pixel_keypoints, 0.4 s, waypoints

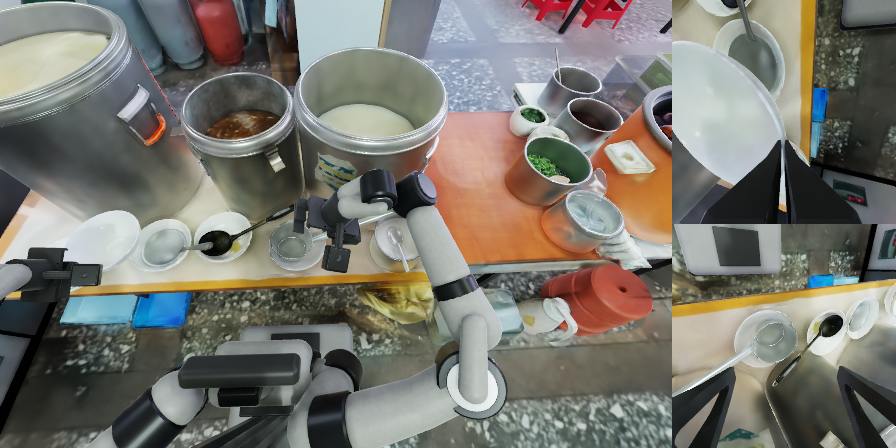R -44 25 579, -46 45 76, -89 -21 -42, 89. L -558 108 608, 1 14 99, -1 99 -14, 2. Base. Camera 807, 2 -49 -87

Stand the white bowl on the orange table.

R507475500 L237562486295568487299559484 B500500500
